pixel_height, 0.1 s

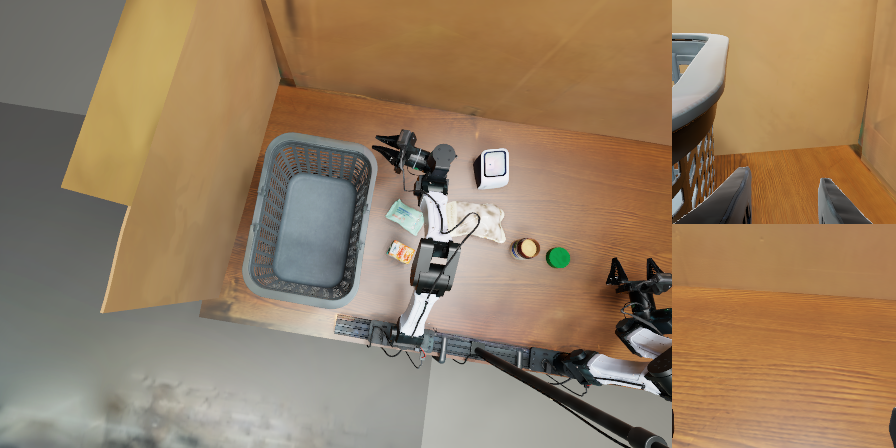R 877 1191 59, 2 17 99, 100 1 -2, 98. L 117 1068 382, -93 1 36, 36 -3 93, 26. Camera 1315, 0 99 14, 100 0 0

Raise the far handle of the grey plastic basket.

R633262123500500500501 L375146247495498502491
